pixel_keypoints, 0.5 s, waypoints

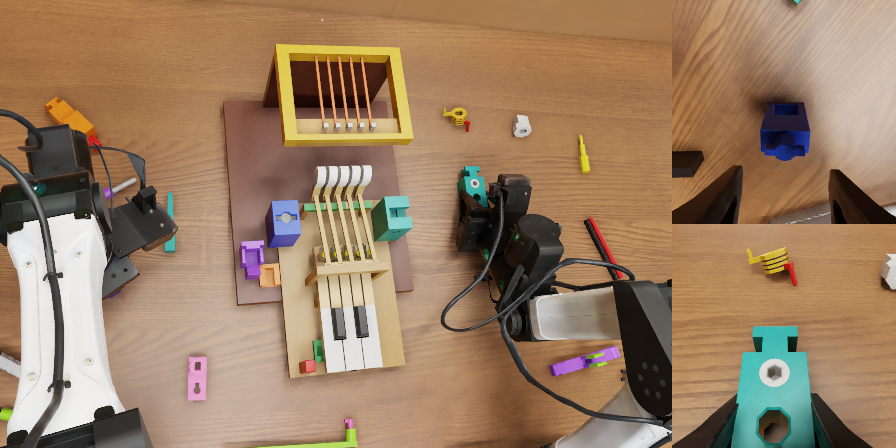R 223 -42 963, -19 -69 70, 97 -2 25, 35. L -291 59 729, -23 28 93, 62 78 -8, 46. Camera 860, 23 -28 -93

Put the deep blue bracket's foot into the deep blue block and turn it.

R665541500632461505644462496 L248537501282606500248538501
